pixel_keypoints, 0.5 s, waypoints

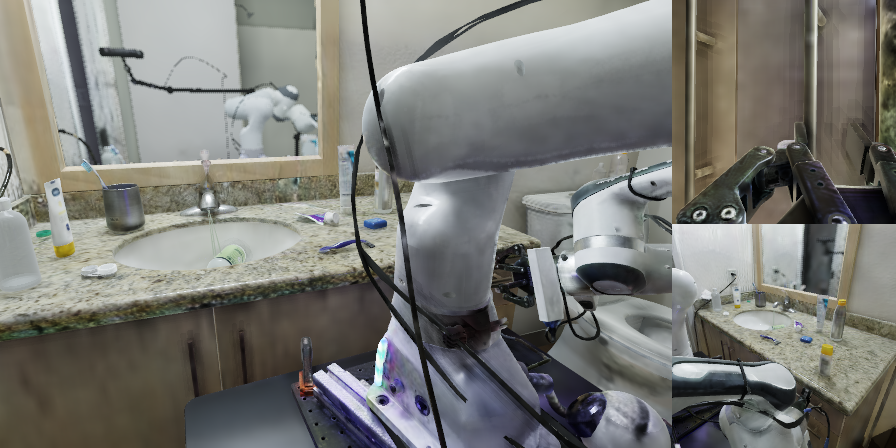R 351 123 876, -61 16 78, -13 -99 10, 35. Camera 306, 0 -95 -30

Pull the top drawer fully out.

R704580503655606503649566505
